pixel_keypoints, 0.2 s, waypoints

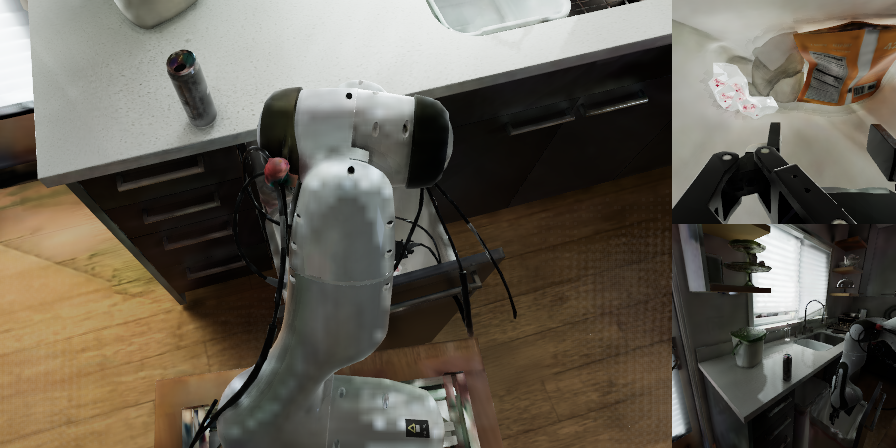R 40 71 1260, 1 44 90, -96 24 -11, 62. Camera 855, 0 -41 -91

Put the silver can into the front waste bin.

R519491424538522430499537429
